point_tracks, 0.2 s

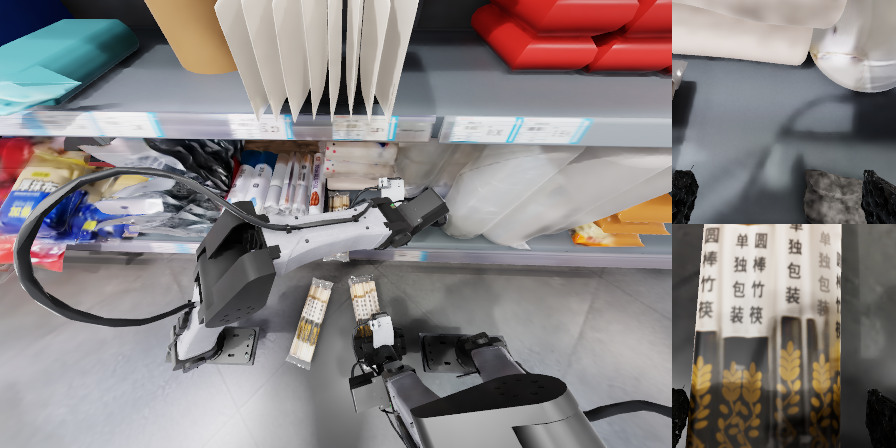R 118 333 584, -8 -8 99, 99 -12 7, 93. L 144 -44 554, 10 -33 94, 99 -4 -12, 84. Camera 740, 0 -50 -87
0: (387.2, 362.5, 0.465)
1: (355.9, 334.0, 0.580)
2: (391.6, 328.1, 0.588)
10: (392.2, 222.2, 0.442)
11: (403.1, 208.2, 0.548)
12: (366.9, 209.8, 0.560)

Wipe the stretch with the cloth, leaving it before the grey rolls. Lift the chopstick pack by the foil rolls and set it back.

0: (389.7, 363.5, 0.447)
1: (356.5, 334.1, 0.562)
2: (393.3, 327.9, 0.570)
10: (374.7, 229.6, 0.445)
11: (387.0, 219.4, 0.559)
12: (351.5, 219.7, 0.565)
